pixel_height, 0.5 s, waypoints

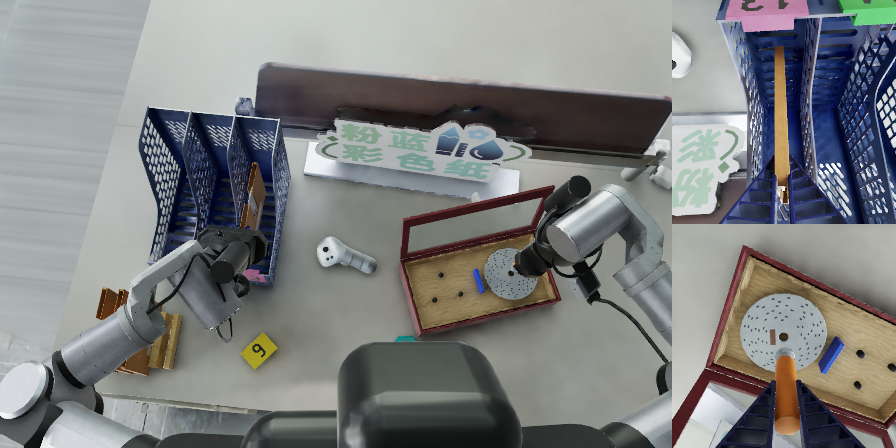R 360 1111 308, 0 100 1, -78 1 -63, 18. L -179 1064 359, 7 85 53, -99 0 13, 10. Camera 1255, 0 94 33, 100 0 0

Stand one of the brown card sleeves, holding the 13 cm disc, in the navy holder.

R524264132500500500482 L249229144502498499490
